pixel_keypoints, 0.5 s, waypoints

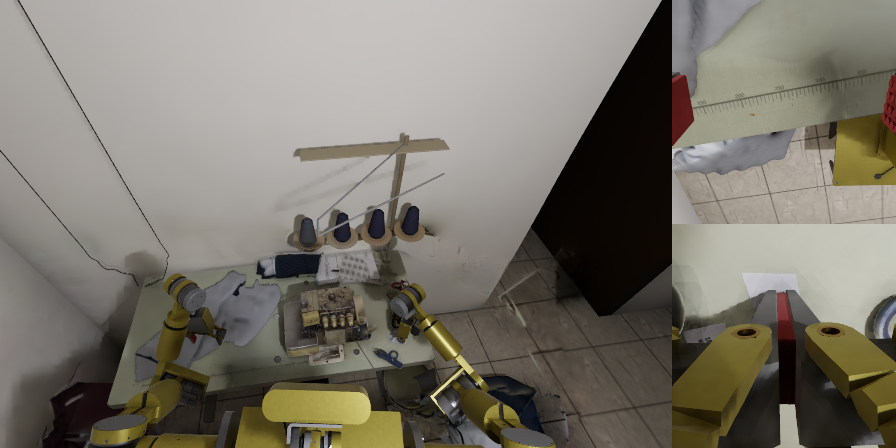R 262 464 1331, 0 69 72, -43 65 -63, 0. L -453 416 1172, -1 71 70, 100 5 -4, 83. Camera 1294, 0 -70 -72

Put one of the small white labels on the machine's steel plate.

R569652499 L364650500
